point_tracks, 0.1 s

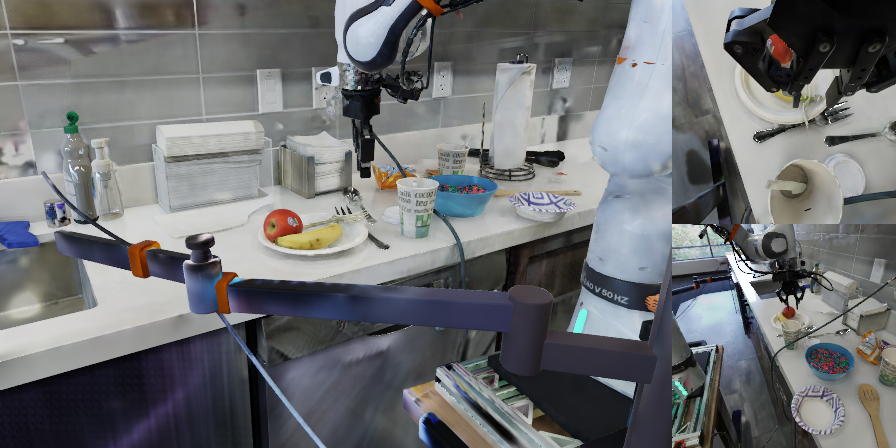R 57 -113 1090, 6 89 45, -11 -44 89, 38. Camera 415, 0 -94 -34
0: (361.7, 111.2, 1.036)
1: (366.2, 174.0, 1.064)
2: (361.7, 164.1, 1.116)

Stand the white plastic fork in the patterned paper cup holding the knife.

0: (365.2, 124.7, 1.044)
1: (364.1, 186.8, 1.074)
2: (359.6, 175.6, 1.125)
